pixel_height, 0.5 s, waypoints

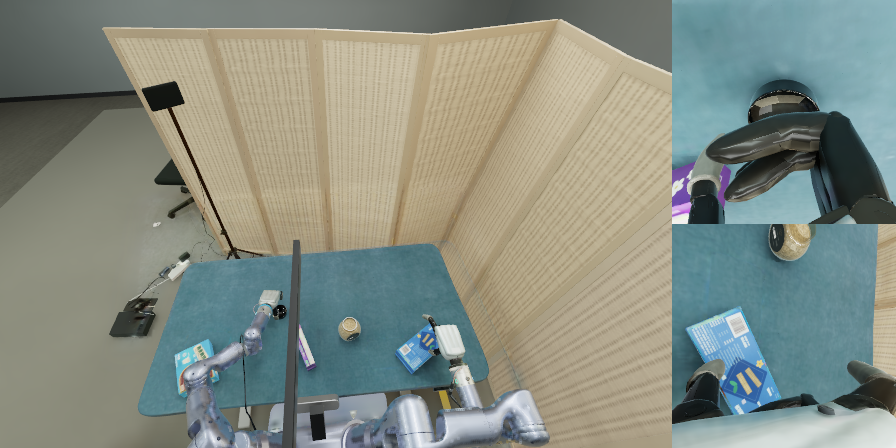R 316 1010 400, -39 79 47, -13 -55 82, 104, tips 1 72 132, -8 165 132, -17 81 89, -32 82 77, -48 77 69. L -286 1195 600, 35 94 -1, 3 0 100, 86, tips 14 77 132, 27 153 141, 39 79 103, 47 80 80, 66 76 77. Camera 1246, -1 73 69, 100 2 0

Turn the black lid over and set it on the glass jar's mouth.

L279311018500500500505t500500500i500500500
